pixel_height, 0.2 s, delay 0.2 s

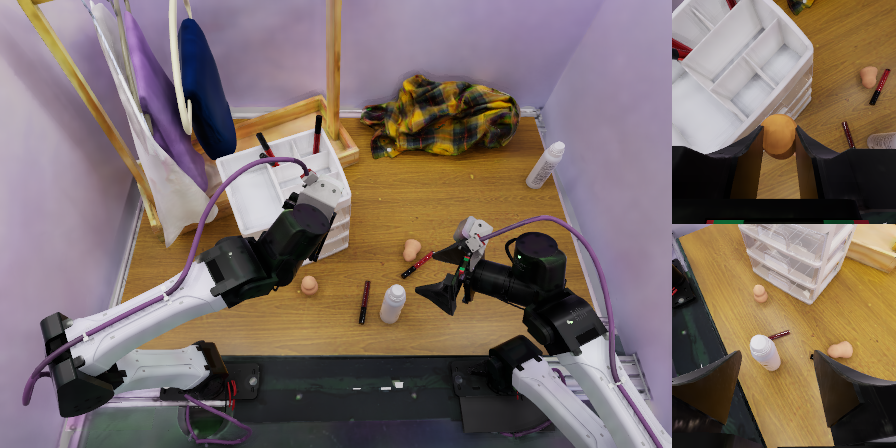R 176 736 318, -84 32 45, 48 5 87, 76. L -47 695 396, 27 47 84, 90 17 -39, 31. Camera 958, 0 87 50, 100 0 0

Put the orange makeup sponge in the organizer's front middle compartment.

R429298153500496494501 L303191302517470480495
